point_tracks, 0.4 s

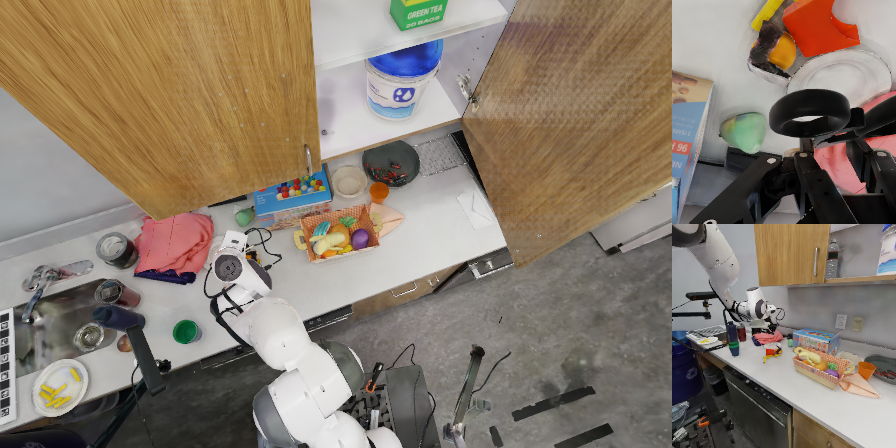R -363 104 1236, -26 -2 96, -84 51 -21, 32. Camera 1356, 0 -39 -92
0: (230.2, 258.0, 1.121)
1: (237.7, 250.0, 1.242)
2: (224.1, 258.0, 1.231)

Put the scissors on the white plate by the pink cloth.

0: (219.6, 260.8, 1.166)
1: (222.5, 253.0, 1.282)
2: (217.4, 255.9, 1.278)
